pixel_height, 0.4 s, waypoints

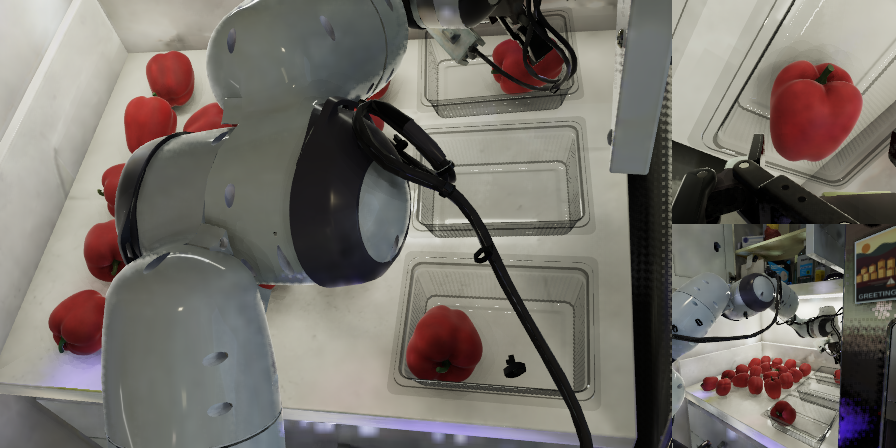R 96 747 801, 21 95 24, -47 -12 88, 87. Camera 848, -17 80 57, 98 21 0

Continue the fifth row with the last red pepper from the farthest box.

R529064027501502500500
